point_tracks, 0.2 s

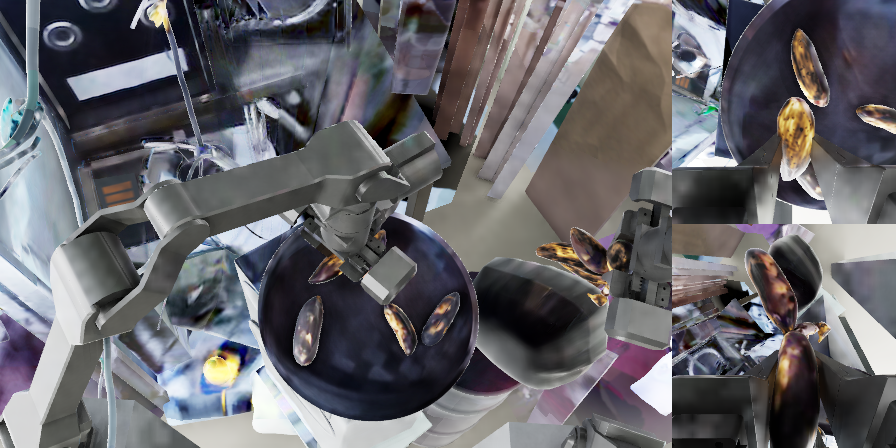R 324 48 724, -12 19 97, -27 94 -21, 26. L 4 47 813, -6 42 90, 74 63 -24, 22. Camera 810, 0 -46 -89
0: (680.8, 249.9, 0.607)
1: (616.0, 246.4, 0.729)
2: (609.0, 283.4, 0.719)
10: (346.2, 220.3, 0.704)
11: (351.1, 269.7, 0.808)
12: (327.6, 249.3, 0.818)

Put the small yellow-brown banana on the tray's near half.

0: (681.1, 249.8, 0.607)
1: (616.1, 247.0, 0.728)
2: (609.4, 282.4, 0.719)
10: (348.7, 235.5, 0.674)
11: (354.4, 282.9, 0.779)
12: (327.3, 265.4, 0.787)
